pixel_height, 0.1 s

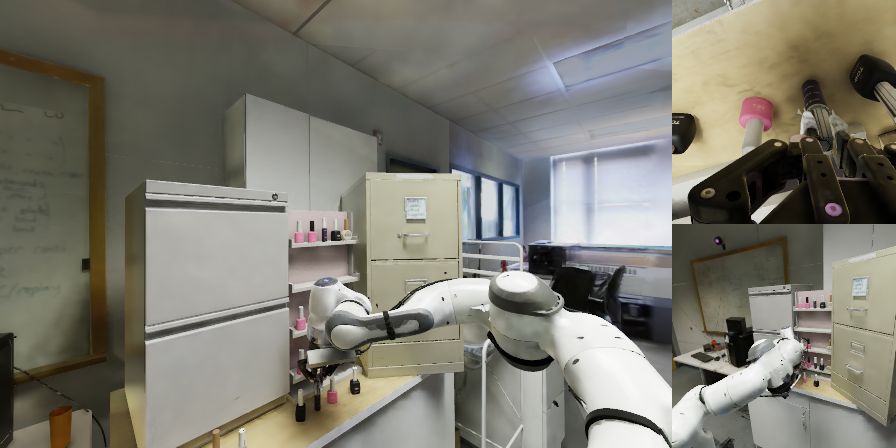R -64 500 845, -10 97 22, -96 -3 -29, 16. Camera 573, 0 -1 100, 100 1 0

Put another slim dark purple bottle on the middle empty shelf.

R318385077501516497484
